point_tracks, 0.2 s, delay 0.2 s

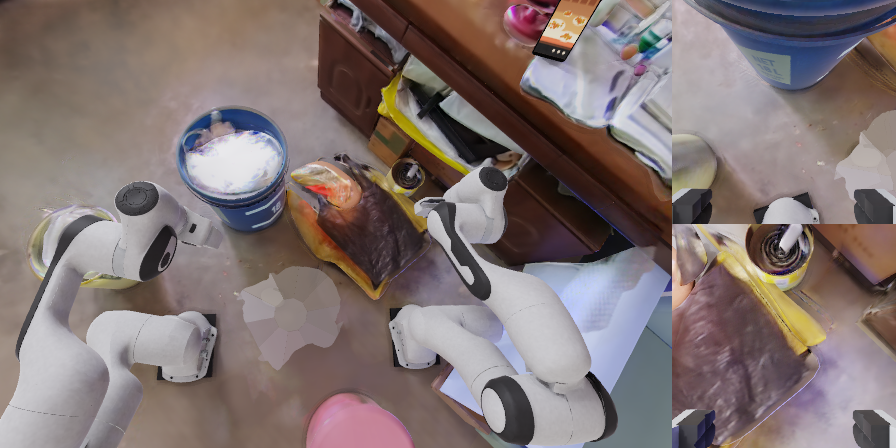R 327 -29 1011, -12 27 95, 99 2 12, 78. L -385 27 833, -14 26 96, 95 32 5, 78. Camera 1200, 12 -28 -95
0: (459.0, 202.0, 0.897)
1: (425.4, 214.5, 1.005)
2: (455.1, 215.2, 1.017)
10: (170.3, 222.4, 0.719)
11: (205.2, 240.5, 0.836)
12: (168.4, 228.6, 0.831)

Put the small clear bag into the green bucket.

10: (172.2, 222.9, 0.714)
11: (206.8, 241.3, 0.831)
12: (170.1, 228.8, 0.827)
